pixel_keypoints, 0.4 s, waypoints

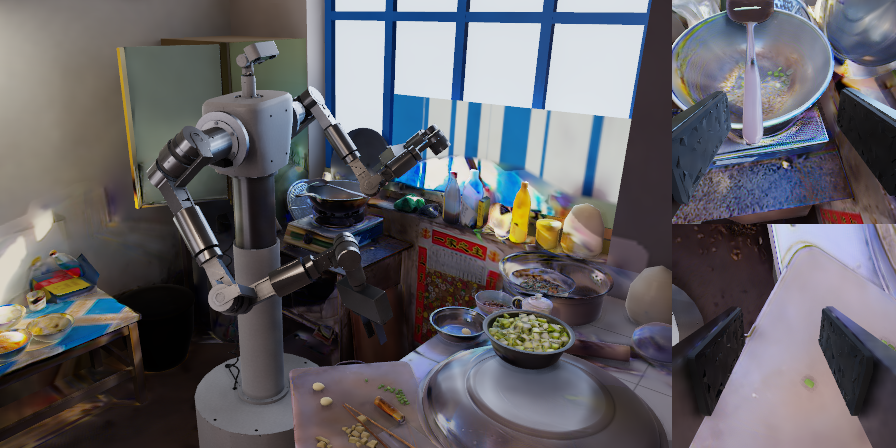R 114 316 1671, 29 84 45, 60 20 -77, 42. L 190 -233 2459, -52 38 77, 75 -23 62, 62. Camera 986, 0 -94 -34

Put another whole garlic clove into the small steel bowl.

R494641459490693451504702459 L562397501550416499538420502
